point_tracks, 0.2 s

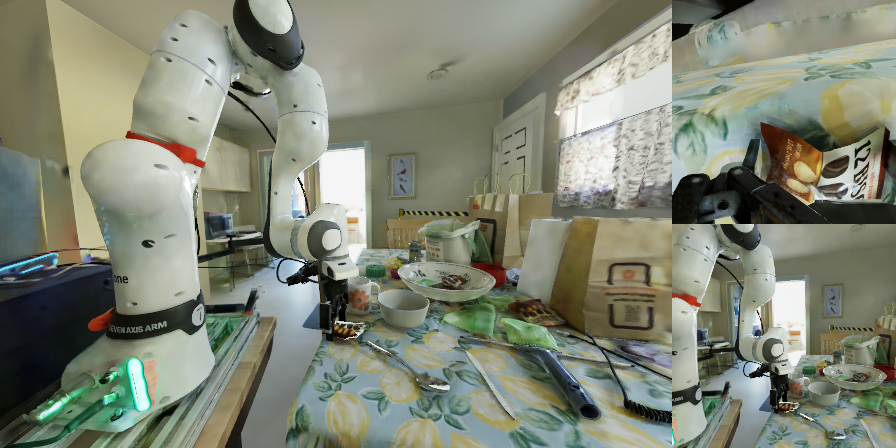R 1 293 590, 4 100 9, 37 -10 93, 88. Camera 347, -3 -100 -9
0: (334.6, 288.3, 0.579)
1: (328.6, 342.5, 0.540)
2: (343.0, 320.5, 0.640)

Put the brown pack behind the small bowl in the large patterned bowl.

0: (334.7, 291.1, 0.577)
1: (327.9, 345.7, 0.538)
2: (342.8, 323.4, 0.637)
